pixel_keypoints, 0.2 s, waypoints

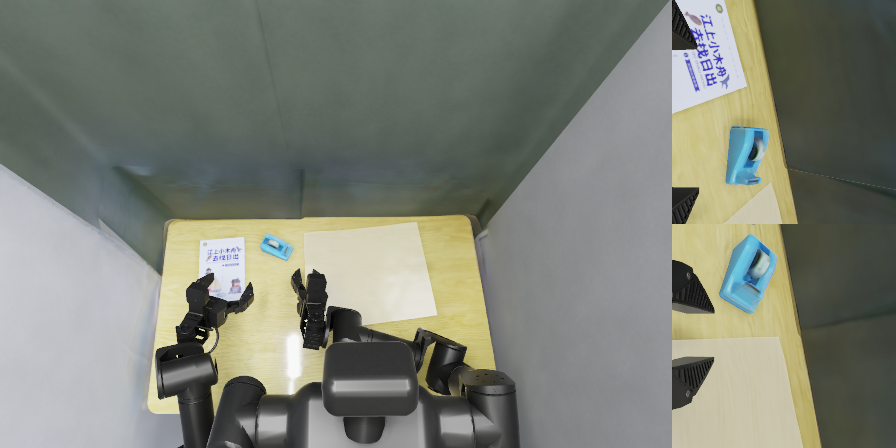R -91 154 1269, -18 -45 87, 97 6 23, 40. L -296 155 1200, 21 -49 84, 97 23 -11, 108. Camera 1278, -2 -39 -92

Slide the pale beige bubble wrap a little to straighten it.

R474606461457568463480569465
